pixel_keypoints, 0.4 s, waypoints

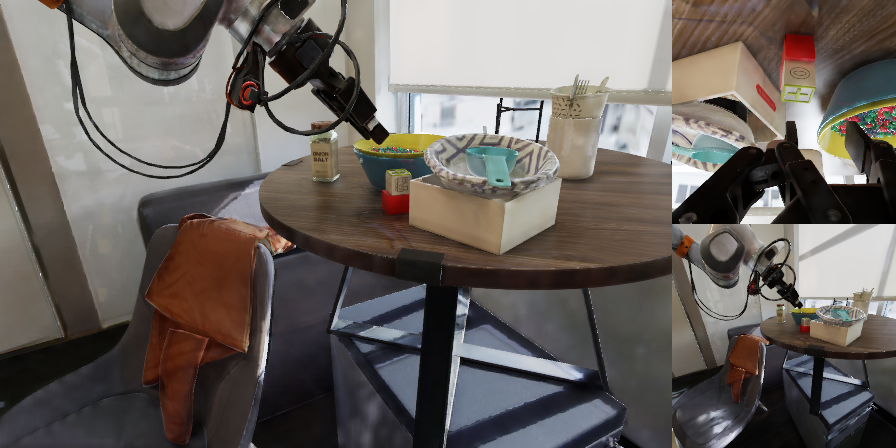R 51 -127 560, 68 60 43, -28 -32 90, 42. Camera 209, -5 -93 -37

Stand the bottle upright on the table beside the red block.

R468206686515315693477316692
